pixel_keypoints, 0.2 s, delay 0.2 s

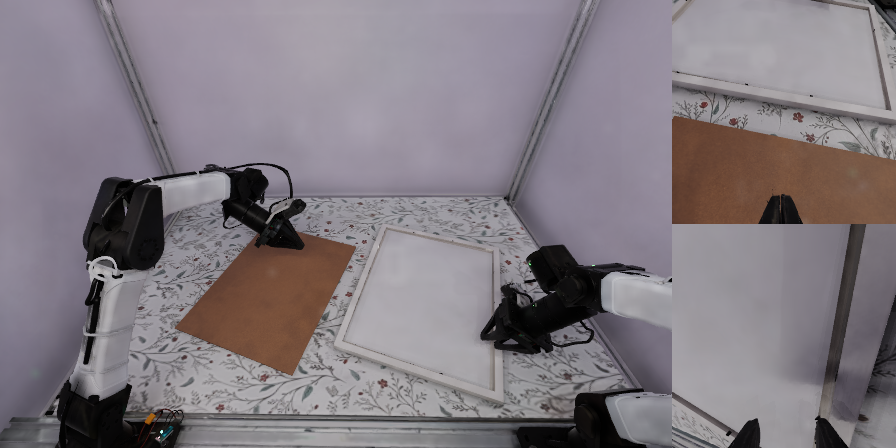R 319 235 654, -45 59 67, 84 54 9, 30. L -90 51 779, 82 55 17, -20 55 -81, 0. Camera 650, -2 -77 -63

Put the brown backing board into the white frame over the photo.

R705631494645659495662675494 L392497465435538513434530513
